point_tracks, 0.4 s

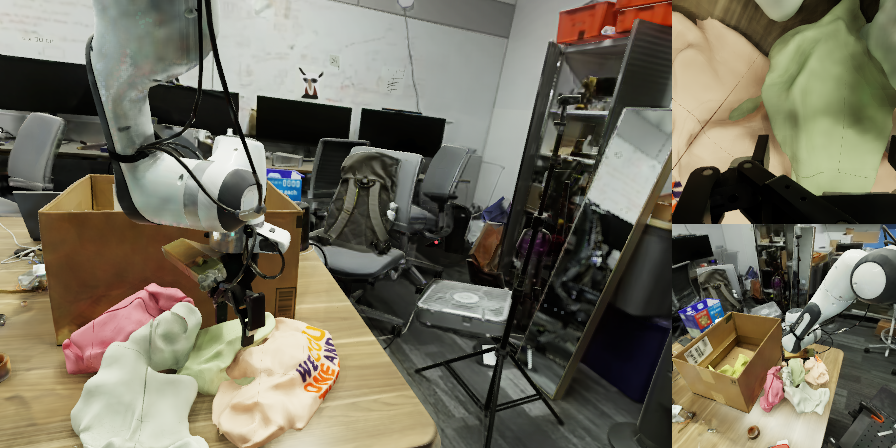R -184 197 678, -10 96 26, -70 -26 67, 84. Camera 465, 10 -96 -28
0: (235.8, 272.1, 0.646)
1: (249.3, 347.7, 0.643)
2: (219.5, 321.5, 0.712)

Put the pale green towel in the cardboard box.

0: (235.6, 276.9, 0.652)
1: (242.7, 345.5, 0.665)
2: (225.7, 329.9, 0.706)
